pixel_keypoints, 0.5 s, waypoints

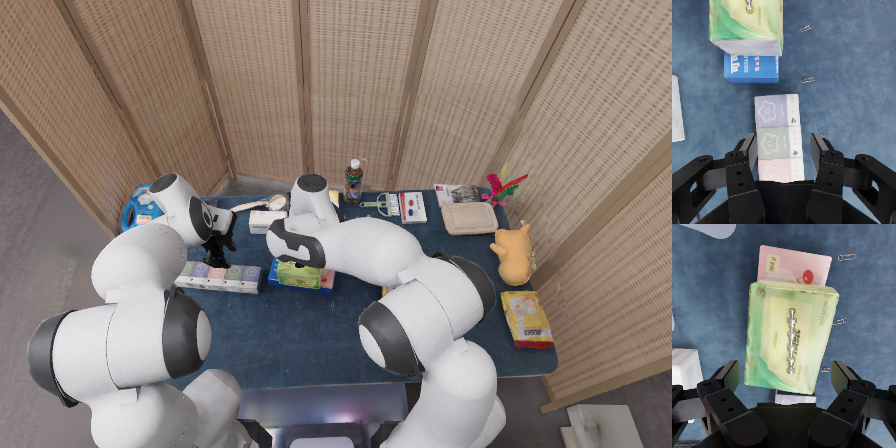R -109 84 1178, -16 55 82, 0 83 -56, 82. L -311 93 1143, 24 57 79, -14 82 -55, 48. Camera 1199, 2 -56 -83

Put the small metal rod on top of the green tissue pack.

R484515422479524432477575424 L373514500391561502397535498
